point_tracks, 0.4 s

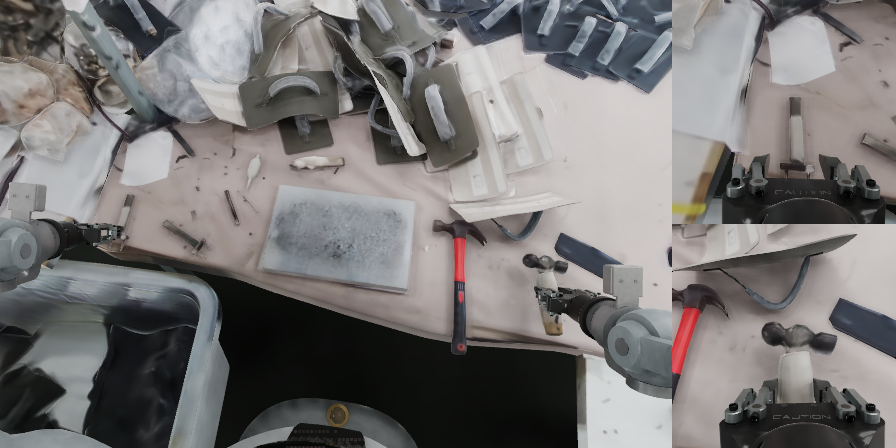R 409 127 847, 1 -9 100, 100 3 -1, 38. L -470 8 898, 4 -9 100, 100 6 -3, 56. Camera 870, 0 -42 -91
0: (580.4, 307.2, 0.728)
1: (531.8, 289.2, 0.848)
2: (561.8, 290.2, 0.847)
10: (69.7, 234.9, 0.779)
11: (125.5, 229.3, 0.897)
12: (89.1, 226.9, 0.899)

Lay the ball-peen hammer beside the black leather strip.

0: (574.4, 311.2, 0.743)
1: (537.2, 293.5, 0.863)
2: (547.4, 293.8, 0.863)
10: (69.7, 234.9, 0.778)
11: (125.6, 229.3, 0.897)
12: (89.0, 226.9, 0.899)
